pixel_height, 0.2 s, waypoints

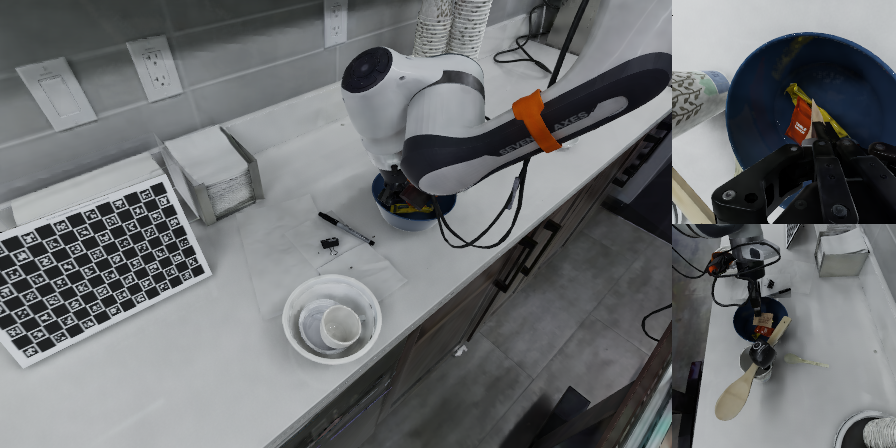R 159 498 548, 35 88 31, -65 47 -60, 3. Camera 570, 1 73 68, 100 -1 0

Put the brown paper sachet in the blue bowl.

R414195071500499500497
